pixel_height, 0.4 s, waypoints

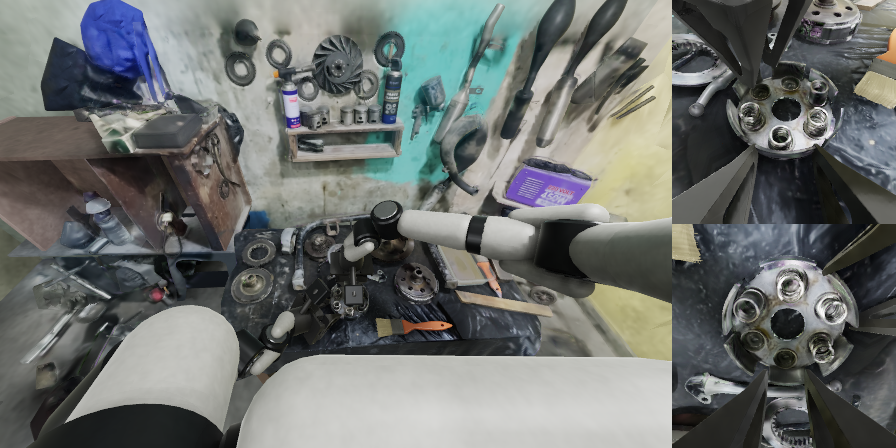R 37 589 372, 0 100 1, -100 0 -2, 30. L -11 617 309, 71 51 49, 57 0 -82, 46. Base. Camera 634, 0 70 71, 100 0 0

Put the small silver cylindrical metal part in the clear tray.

R349289015501502500499 L332310017500500500494
